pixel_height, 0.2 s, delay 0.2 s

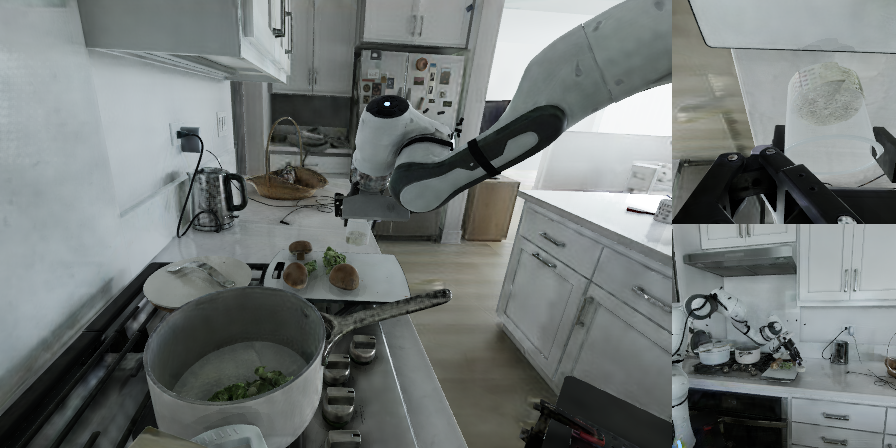R 72 286 773, -4 83 56, -100 -2 -3, 63. Camera 408, 2 35 94, 100 -5 0

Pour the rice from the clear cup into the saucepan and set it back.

R352218161480507501499
